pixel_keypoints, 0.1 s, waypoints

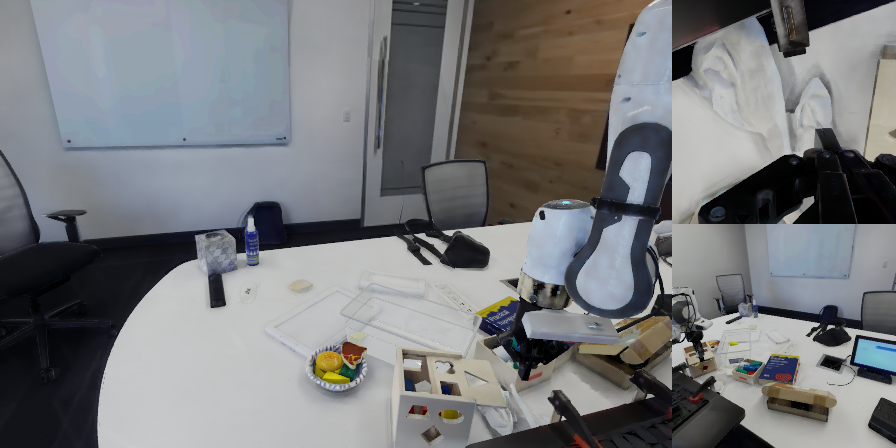R 367 289 734, -3 94 34, -100 -6 8, 0. Camera 681, 3 -94 -35

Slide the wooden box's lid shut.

R698641505690720506680717506
